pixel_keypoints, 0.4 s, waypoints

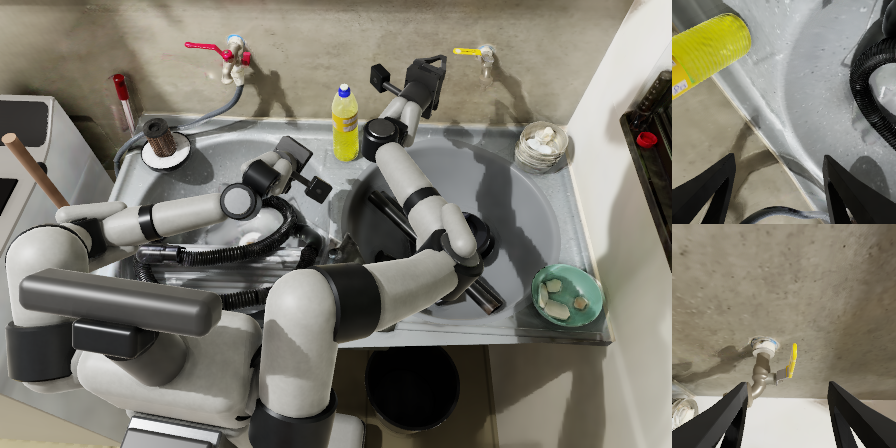R 210 -315 981, 55 -68 48, 1 -57 -82, 50. L -95 -131 1051, 13 -14 98, -56 81 19, 58. Base. Camera 963, -2 -55 -84

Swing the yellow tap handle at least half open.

R593307504617279499623239504 L444413500448433500467389500 B500500500
